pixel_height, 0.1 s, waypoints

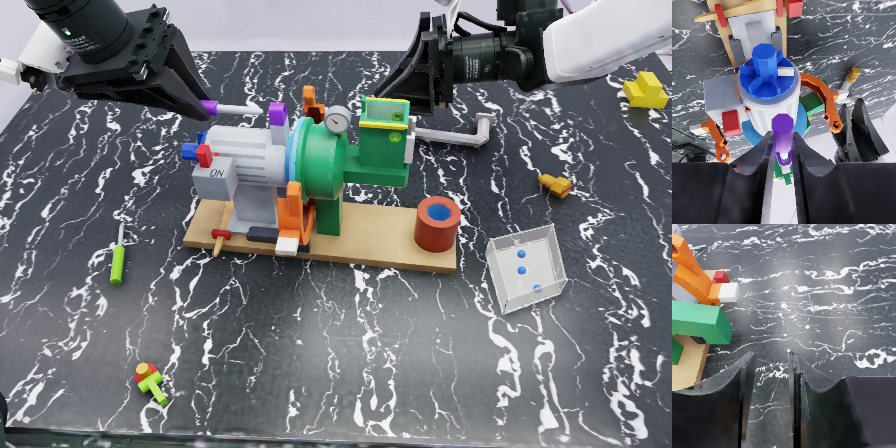R 54 376 569, -98 14 10, 11 9 99, 29. L -154 299 437, 28 94 20, 14 -24 96, 14. Camera 483, -1 74 67, 100 2 0

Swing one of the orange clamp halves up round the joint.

R377097108469496502493 L192104184500500500486
